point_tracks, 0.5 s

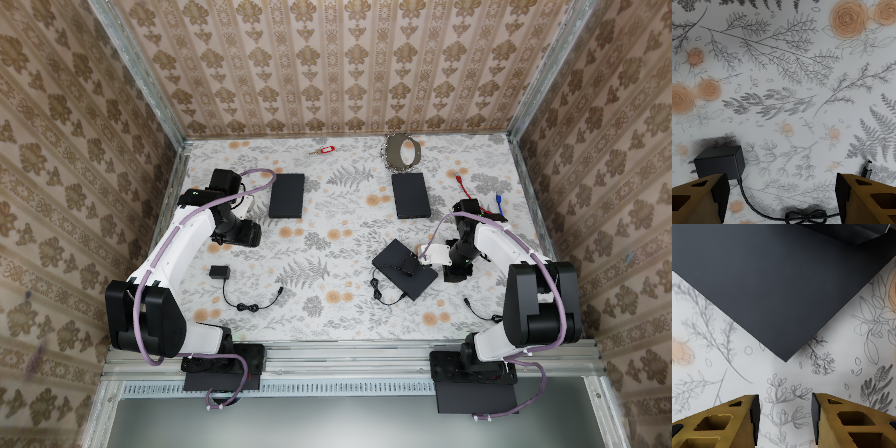R 296 123 988, -10 48 87, 4 -87 49, 29. L -242 37 948, 5 30 95, 99 13 -9, 56. Camera 975, -3 -50 -86
0: (465.1, 251.2, 0.884)
1: (447.9, 278.7, 0.976)
2: (445.9, 261.7, 1.000)
10: (225.9, 224.2, 0.834)
11: (255.8, 240.4, 0.945)
12: (227.3, 236.4, 0.952)

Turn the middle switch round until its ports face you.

0: (464.3, 251.0, 0.886)
1: (446.7, 278.5, 0.978)
2: (444.6, 261.4, 1.002)
10: (226.0, 225.3, 0.834)
11: (256.3, 241.6, 0.945)
12: (227.6, 237.9, 0.952)
